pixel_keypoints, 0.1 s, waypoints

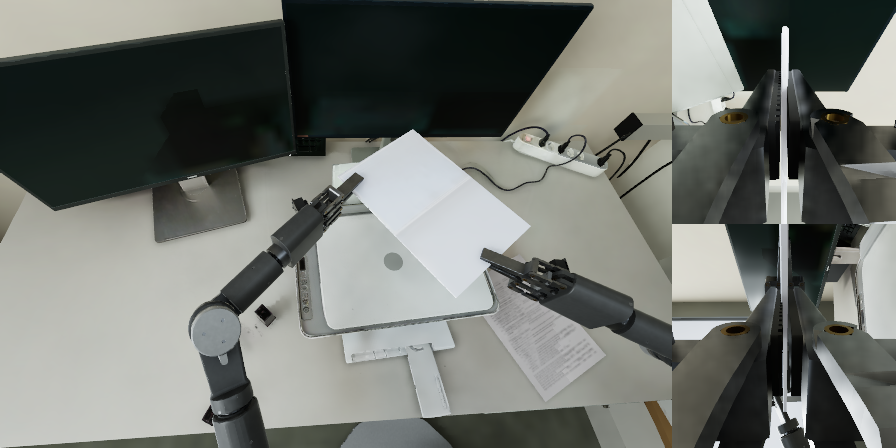R 258 58 517, -88 -43 18, -5 48 87, 3. L 35 -78 579, 64 -65 40, 5 -48 -87, 3. Camera 770, 6 -48 -87

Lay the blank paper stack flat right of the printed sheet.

R725600500655548504650554495 L476500499520423467516453528
